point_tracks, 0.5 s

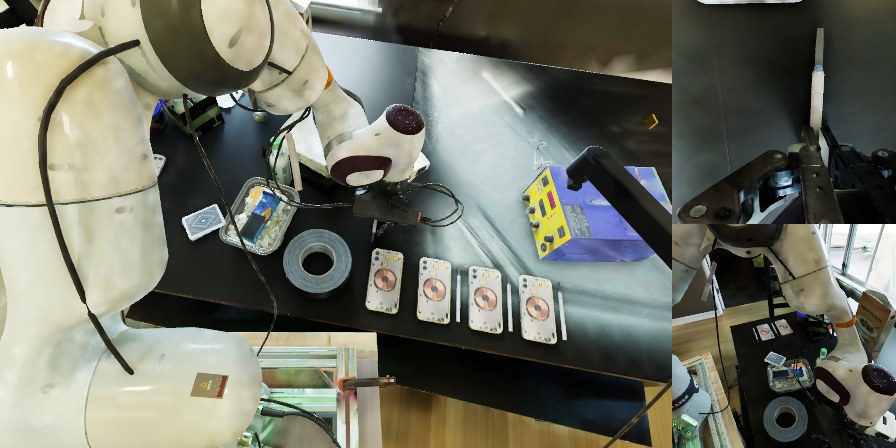R 104 -26 905, -3 44 90, -98 -19 6, 8. Camera 809, 4 -44 -90
0: (384.3, 188.6, 0.797)
1: (382.5, 214.6, 0.904)
2: (371.7, 212.6, 0.906)

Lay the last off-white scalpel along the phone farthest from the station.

0: (384.2, 187.8, 0.792)
1: (380.6, 214.0, 0.899)
2: (372.8, 212.6, 0.900)
